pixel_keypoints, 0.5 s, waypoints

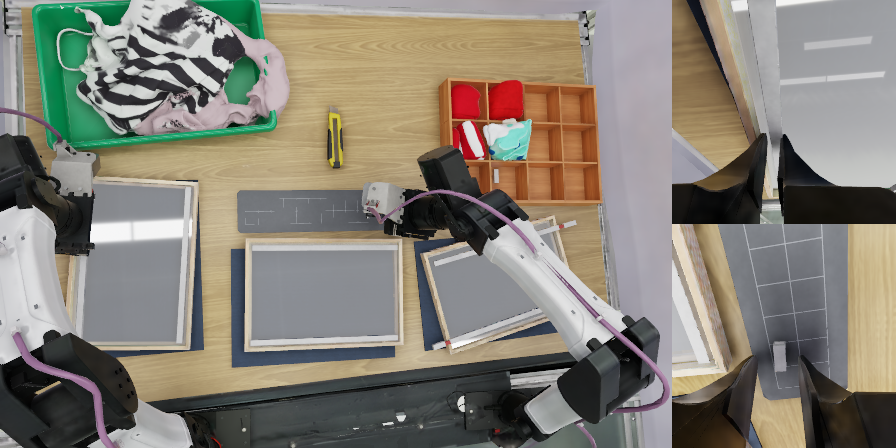R 123 -13 882, -56 2 83, 9 -99 8, 33. L -425 38 778, -17 11 98, 98 4 17, 9. Camera 864, 18 -7 -98

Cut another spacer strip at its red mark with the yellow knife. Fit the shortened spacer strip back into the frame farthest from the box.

R611487500563508500565471500 L217529496253533496241532498
